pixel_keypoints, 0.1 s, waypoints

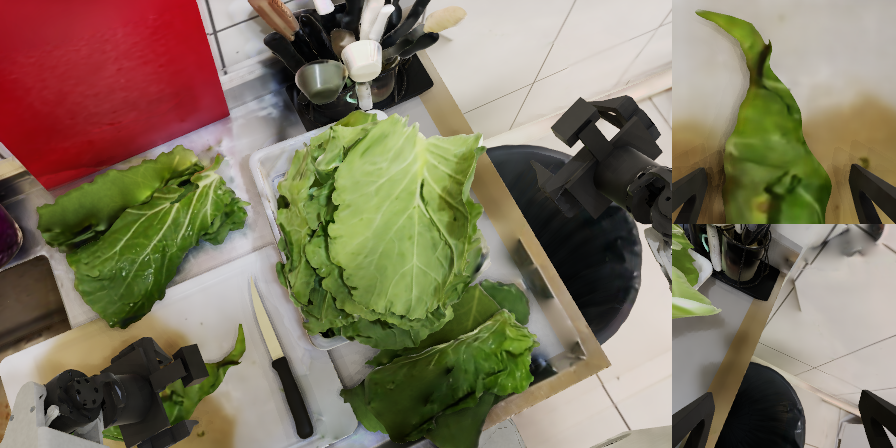R 273 -101 853, -34 -48 81, 67 -73 -15, 89. L -211 224 954, 39 14 91, 42 85 -31, 89. Camera 1009, 0 -33 -95

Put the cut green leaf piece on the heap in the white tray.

R798435498698419498762321499 L288760511361810509333693510
